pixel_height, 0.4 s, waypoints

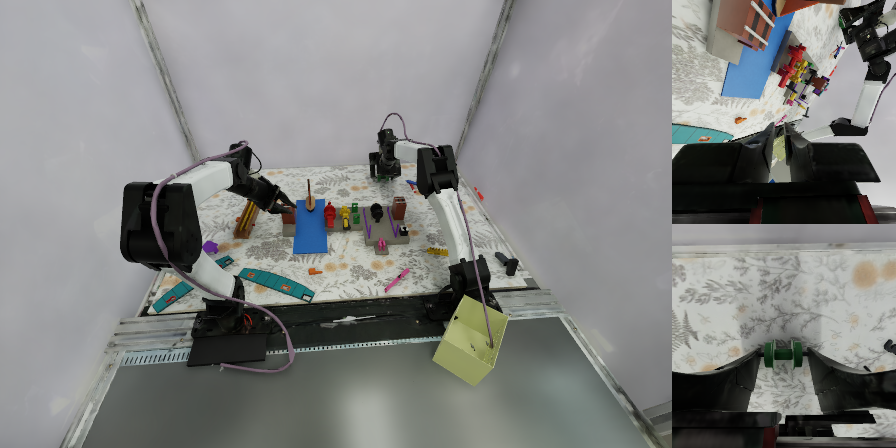R 200 685 1021, -2 75 66, 100 -3 6, 72. L -137 537 644, 54 72 44, 53 -70 48, 17. Camera 707, 0 69 73, 100 0 0

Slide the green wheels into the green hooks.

R377176069485464483495 L302209176494501475501
